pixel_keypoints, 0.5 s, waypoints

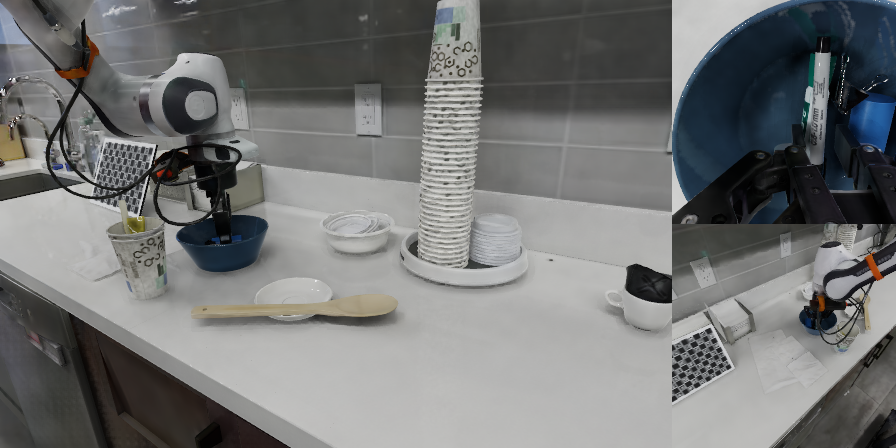R -219 37 846, 4 94 33, -24 -31 92, 28. Camera 346, -5 -94 -33

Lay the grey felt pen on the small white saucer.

R383440498391533502391523494
